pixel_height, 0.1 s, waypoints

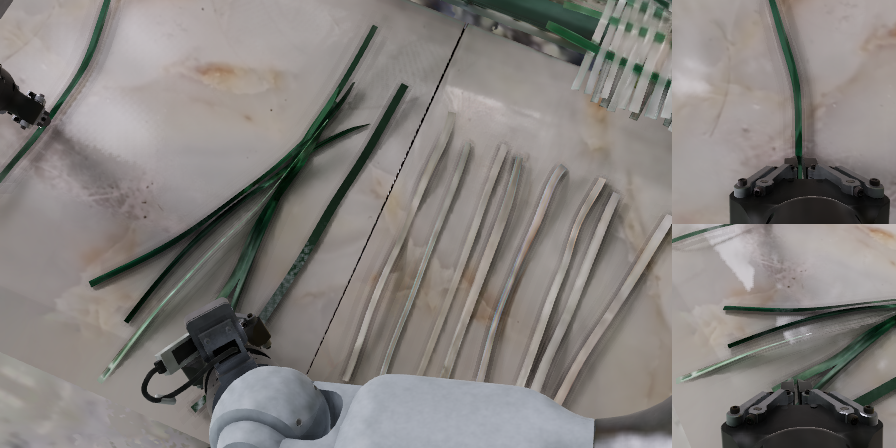R -141 944 172, -29 83 47, 85 0 53, 5. L -351 940 413, 9 98 15, 87 0 -49, 7. Camera 956, 0 96 29, 100 0 0

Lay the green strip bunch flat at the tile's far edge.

R210319012499500500501 L046119013500499500493
